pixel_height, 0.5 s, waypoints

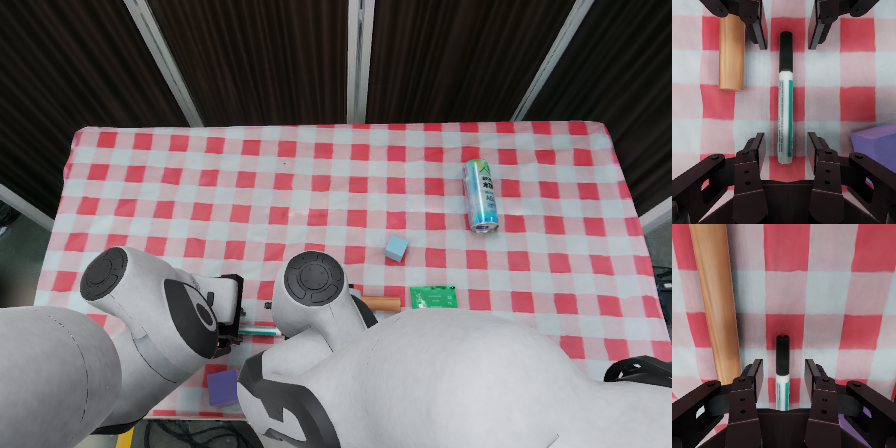R -85 835 158, -16 99 1, -4 1 -100, 38. L -189 836 164, 27 96 0, -3 1 -100, 38. Camera 887, -1 92 40, 100 1 0

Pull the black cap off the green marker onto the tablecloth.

R293331021499500500501 L240328020499501502499
